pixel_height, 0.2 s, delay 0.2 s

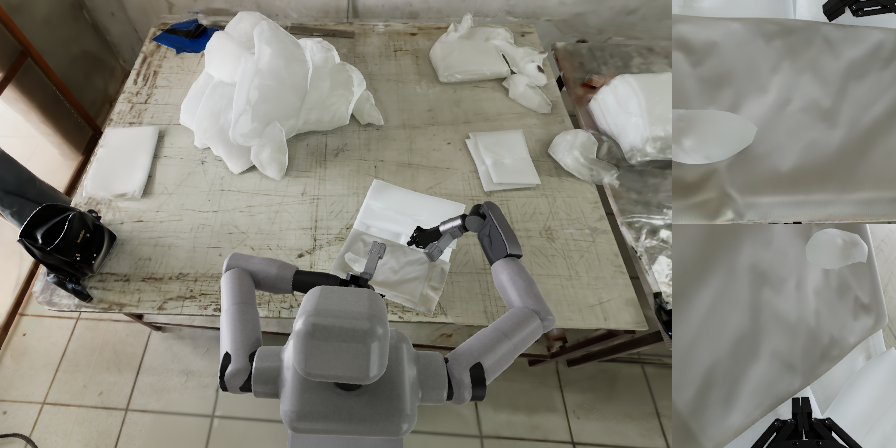R 241 1144 570, -66 75 6, -56 -55 63, 0. L 107 1155 385, 26 94 24, 91 -16 -38, 0. Camera 1253, -1 87 49, 100 1 0

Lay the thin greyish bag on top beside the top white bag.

R409244099499497500500 L375296092502498499500
